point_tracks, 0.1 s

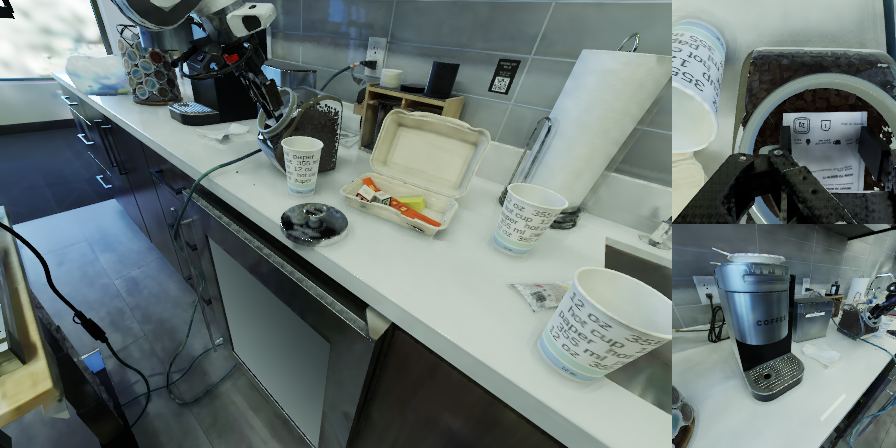R -143 -252 642, 30 62 72, -57 -49 66, 54. Camera 302, 9 -82 -56
0: (248.8, 64.5, 0.556)
1: (282.6, 121.5, 0.618)
2: (269.2, 114.0, 0.667)

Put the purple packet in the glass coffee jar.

0: (250.6, 66.0, 0.559)
1: (280.6, 120.0, 0.636)
2: (274.4, 116.4, 0.658)
